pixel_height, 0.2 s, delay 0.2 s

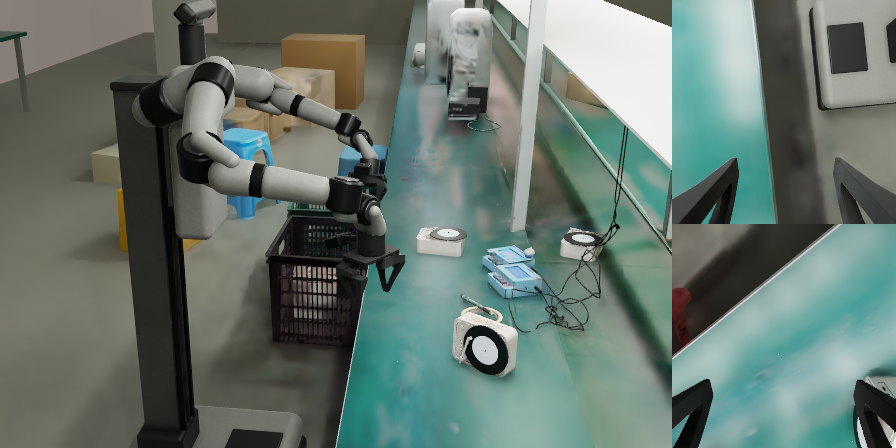R 70 679 1456, 1 100 0, 69 -1 73, 89. L 81 721 2116, -11 88 -46, -97 0 23, 60. Base. Camera 840, 0 34 94, 100 0 0

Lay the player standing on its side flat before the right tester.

R371293162 L365207119500500500499 B520503500
